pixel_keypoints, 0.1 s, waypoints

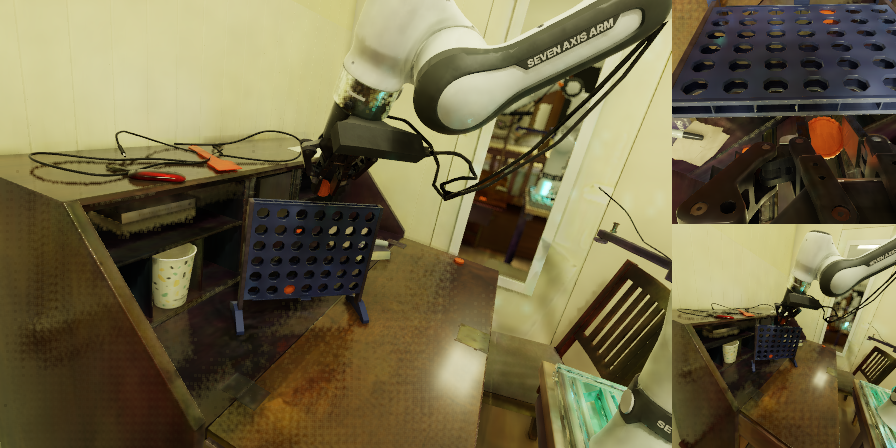R -21 -66 671, -33 65 68, -91 -3 -41, 30. Camera 439, 15 -93 -33

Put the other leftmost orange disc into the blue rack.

R511365501493447492483447510
